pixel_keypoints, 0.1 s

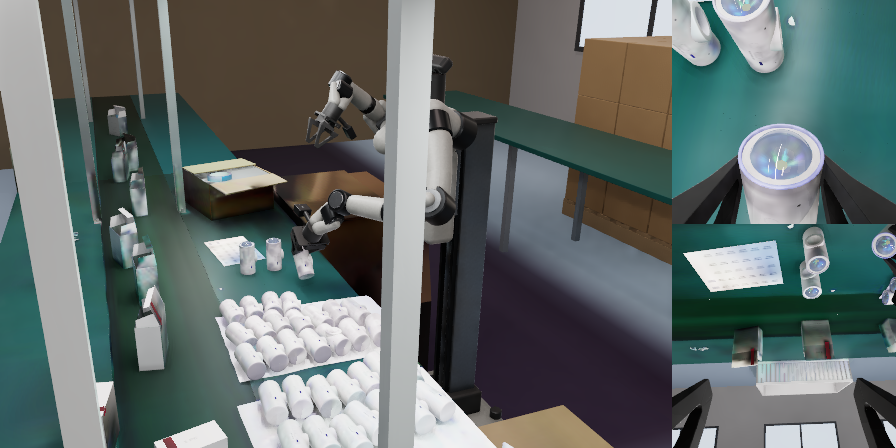R -72 -264 2087, -54 84 8, 33 30 -90, 89. L -105 81 1965, -37 56 74, 87 -7 49, 48. Camera 853, 0 -94 -34

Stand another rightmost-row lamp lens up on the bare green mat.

L482513516474528520459532524
